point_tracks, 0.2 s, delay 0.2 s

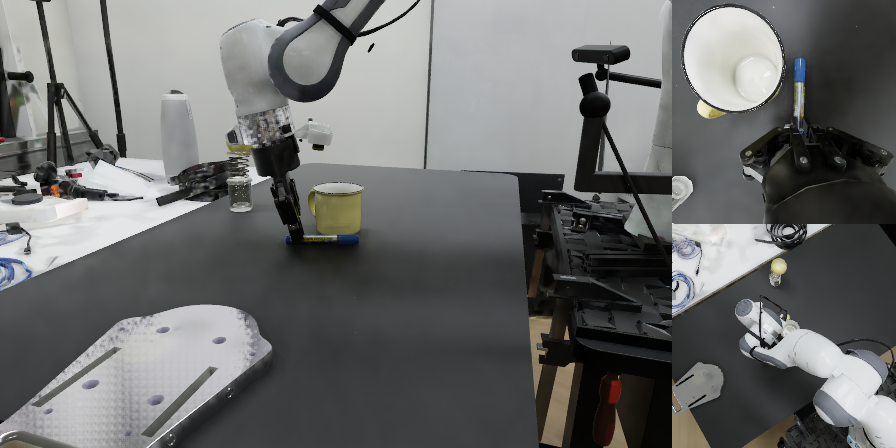R -68 17 837, 24 92 31, 3 31 -95, 17. Camera 283, 0 -96 -29
0: (278.2, 168.1, 0.800)
1: (298.0, 230.1, 0.854)
2: (296.9, 236.9, 0.819)

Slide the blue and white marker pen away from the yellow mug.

0: (274.7, 172.9, 0.764)
1: (295.3, 238.8, 0.811)
2: (294.7, 243.0, 0.792)
